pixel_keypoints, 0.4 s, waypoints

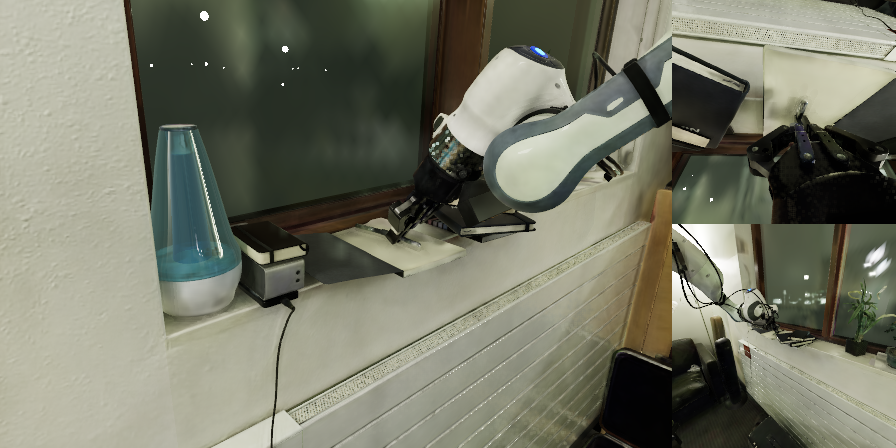R 102 18 761, -41 65 64, -70 22 -67, 8. Camera 278, 0 -95 -31

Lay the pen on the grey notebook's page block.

R598442501569511511550521491
